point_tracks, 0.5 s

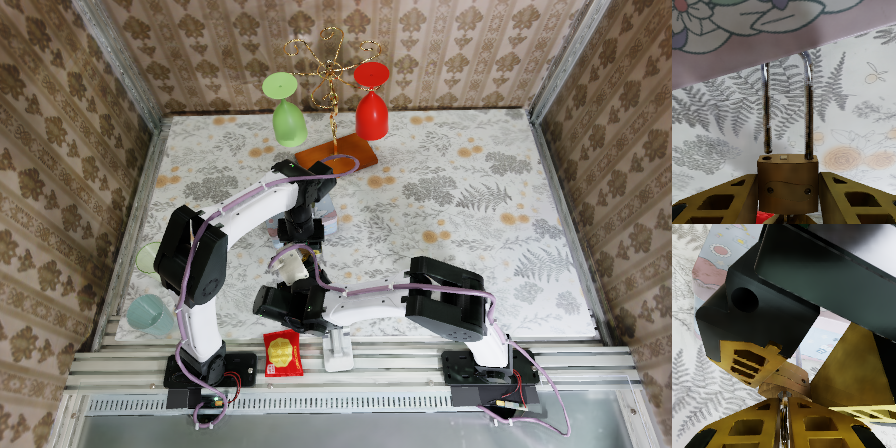R -72 84 935, -7 -56 82, 87 -43 -22, 2. L -74 64 952, 3 61 79, 100 -5 0, 28. Camera 938, -3 -49 -87
0: (304.9, 297.8, 0.836)
1: (300.4, 262.5, 0.938)
2: (308.7, 258.5, 0.933)
10: (299.2, 219.6, 0.857)
11: (314.6, 251.0, 0.952)
12: (294.0, 252.1, 0.952)

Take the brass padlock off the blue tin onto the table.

0: (304.6, 297.7, 0.838)
1: (303.0, 263.5, 0.941)
2: (306.2, 257.2, 0.931)
10: (299.3, 220.8, 0.855)
11: (308.5, 252.7, 0.949)
12: (299.9, 253.1, 0.949)
